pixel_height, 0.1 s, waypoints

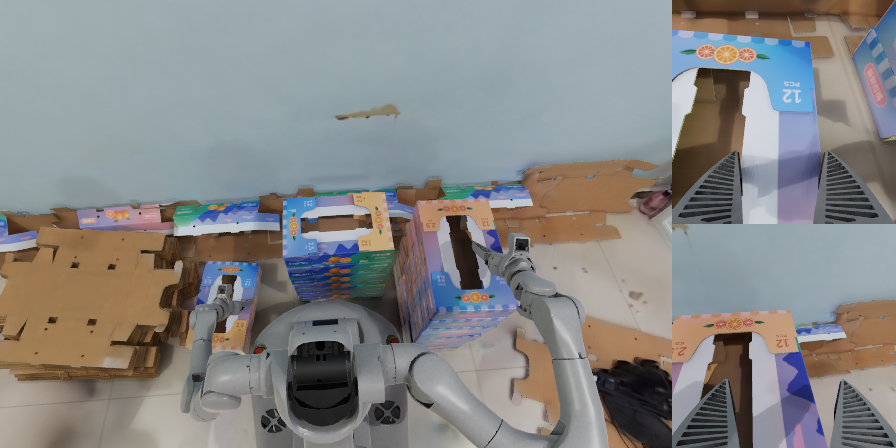R 479 1036 521, 12 68 72, 99 -5 -12, 119. L -444 1608 544, 13 88 46, 99 -11 -6, 93. Camera 1746, -1 86 50, 100 1 0

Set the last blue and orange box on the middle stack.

R495246711500500500501 L241301139501501501493
